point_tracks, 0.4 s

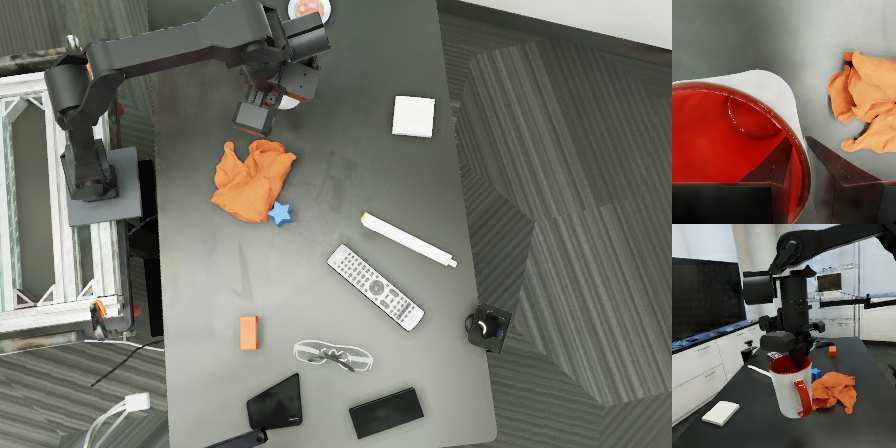R -108 -229 1015, 3 10 99, -30 95 -8, 6. Camera 1125, 0 -18 -98
0: (262.5, 66.2, 0.896)
1: (275.7, 84.6, 1.016)
2: (271.0, 98.4, 1.014)

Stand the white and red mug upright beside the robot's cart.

0: (226.4, 4.7, 0.907)
1: (237.2, 31.3, 1.028)
2: (239.7, 42.0, 1.026)
